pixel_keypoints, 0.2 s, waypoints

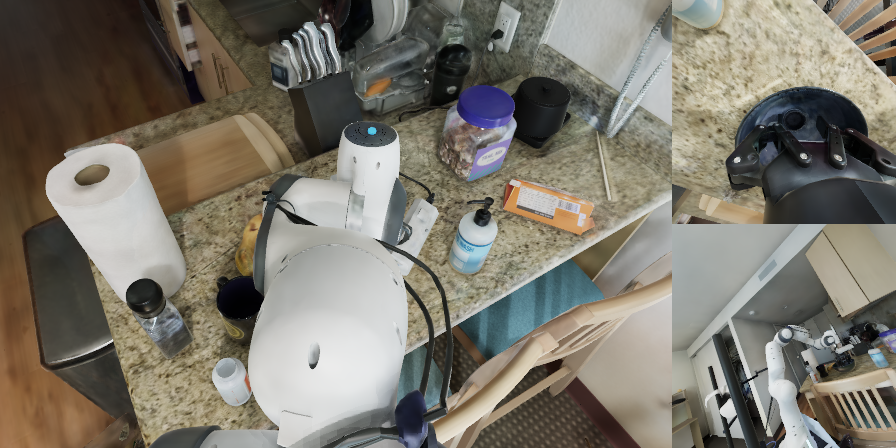R 46 96 880, 1 63 78, -48 69 -55, 62. Camera 788, 0 -61 -79

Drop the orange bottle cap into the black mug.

R528518509536549510514600507
